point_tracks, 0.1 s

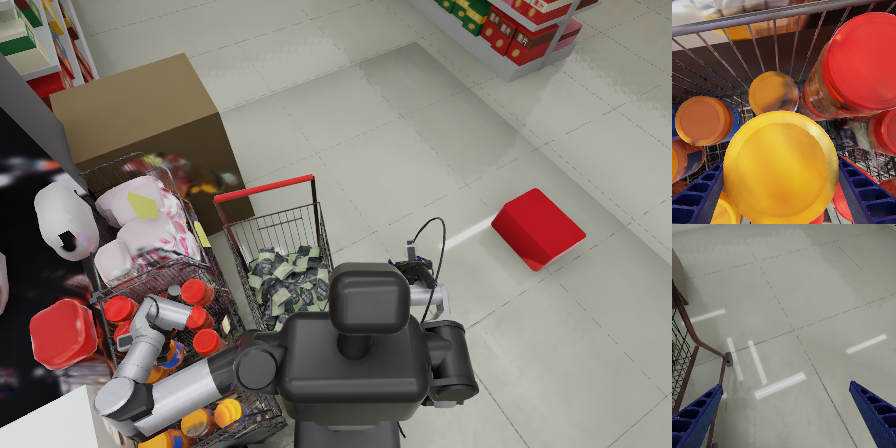R 260 133 1404, -11 -37 92, 99 -12 6, 103. L -578 400 1169, -47 59 66, -35 -81 47, 85. Camera 1485, 0 -51 -86
0: (412.8, 274.0, 1.293)
1: (387.7, 260.6, 1.400)
2: (419.0, 256.4, 1.408)
10: (161.5, 334.3, 1.090)
11: (153.9, 333.3, 1.194)
12: (157.9, 365.0, 1.144)

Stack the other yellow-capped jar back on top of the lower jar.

10: (157.5, 356.4, 1.056)
11: (150.0, 355.0, 1.157)
12: (153.4, 385.3, 1.112)
